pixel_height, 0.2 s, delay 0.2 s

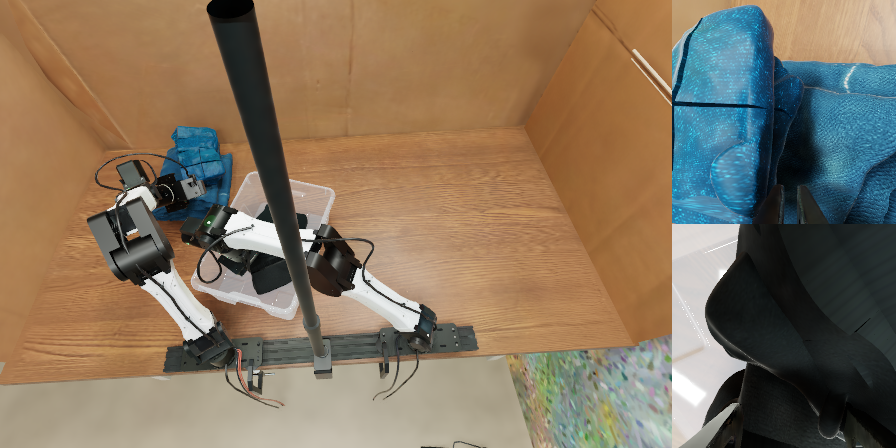R -236 825 403, 8 96 25, 58 -25 77, 50. L -449 815 632, 26 64 72, 28 66 -70, 8. Camera 926, -1 85 52, 100 1 0

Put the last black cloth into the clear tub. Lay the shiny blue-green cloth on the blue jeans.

R251257106500501502501 L185190111500500499492
